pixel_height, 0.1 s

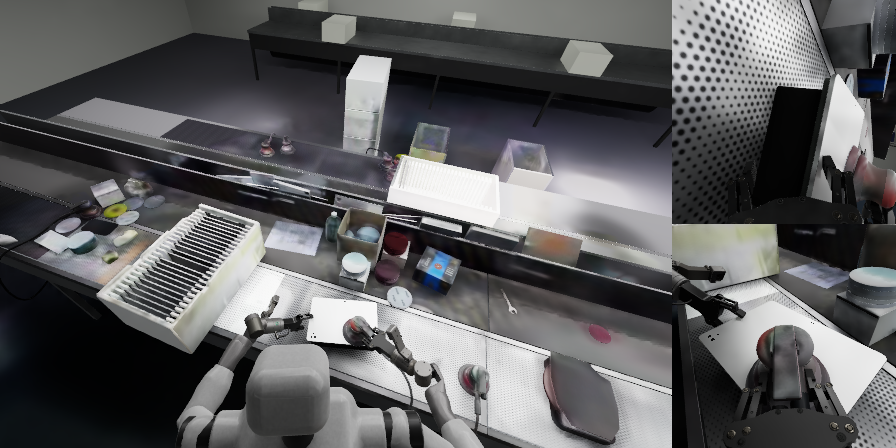R 153 1140 505, -69 25 68, 71 3 71, 39. L -94 1221 586, 72 59 37, 53 -81 25, 72. Camera 1286, 2 72 70, 100 -3 0

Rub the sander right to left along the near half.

R363334142498499500461 L305327039496501506500
